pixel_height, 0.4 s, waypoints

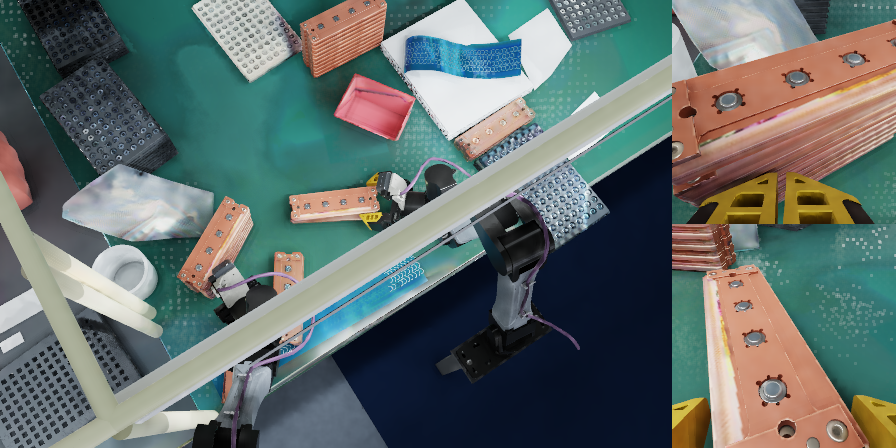R 71 1305 455, -93 31 20, 22 2 98, 70. L -228 1247 267, -56 42 72, 79 1 61, 0. Camera 1349, 0 96 29, 100 0 0

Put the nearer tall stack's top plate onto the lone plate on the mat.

R367203034503507502472 L225278101500501500500
